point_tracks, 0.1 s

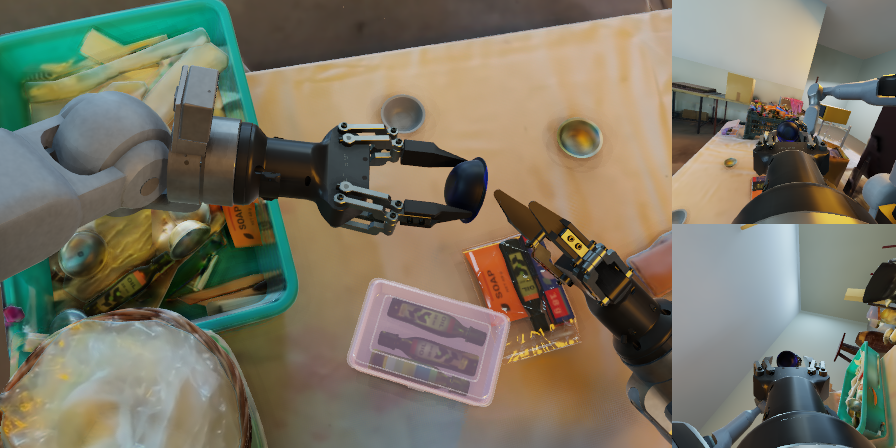R 160 -19 743, -72 -64 -27, -21 -17 96, 72. L 105 -32 730, 99 10 8, -4 82 -57, 54. Camera 975, 0 -38 -93
0: (604.5, 288.2, 0.775)
1: (541.6, 210.8, 0.699)
2: (497.7, 195.9, 0.788)
10: (319.9, 172.2, 0.720)
11: (459.8, 222.5, 0.709)
12: (456.3, 154.3, 0.751)

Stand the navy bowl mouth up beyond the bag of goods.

0: (582.5, 283.6, 0.770)
1: (517.3, 205.4, 0.692)
2: (474.9, 190.8, 0.782)
10: (320.1, 172.0, 0.721)
11: (459.0, 202.9, 0.720)
12: (457.5, 172.4, 0.739)
